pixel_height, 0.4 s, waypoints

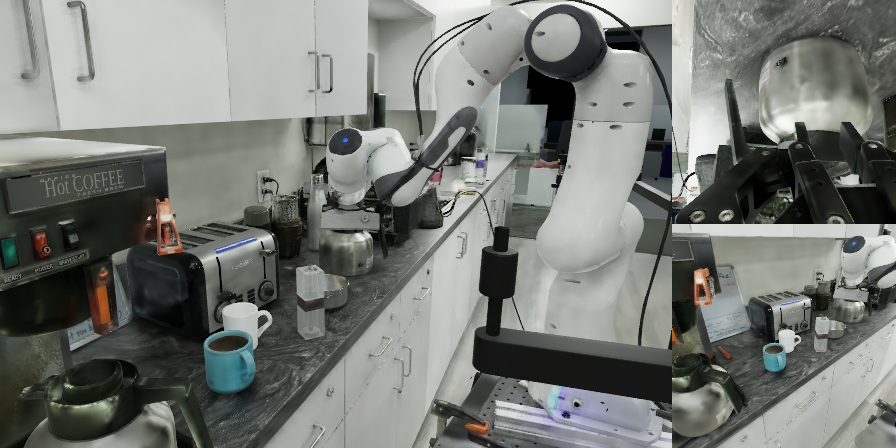R 36 317 1187, 5 72 70, -100 0 7, 29. Camera 492, 0 25 97, 100 0 0

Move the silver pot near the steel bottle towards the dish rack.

R364226166512516489511
